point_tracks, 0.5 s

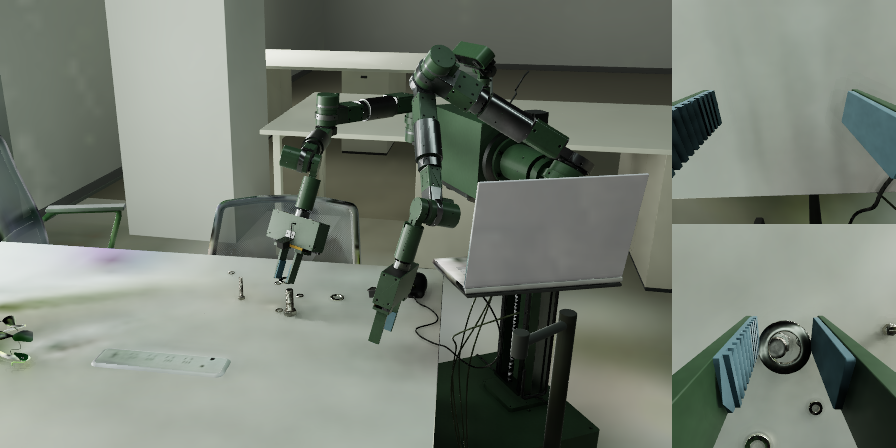R -125 127 1754, -27 96 3, -76 -23 60, 36. L 100 234 1567, -26 93 25, 36 -15 92, 86. Camera 827, 0 -94 -34
0: (298.2, 228.7, 1.751)
1: (293.2, 278.9, 1.737)
2: (276.9, 272.7, 1.771)
10: (397.1, 280.6, 1.537)
11: (388.8, 323.9, 1.616)
12: (374.3, 337.7, 1.519)

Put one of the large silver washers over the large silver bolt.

0: (301.1, 235.0, 1.751)
1: (294.8, 284.6, 1.740)
2: (281.5, 279.6, 1.767)
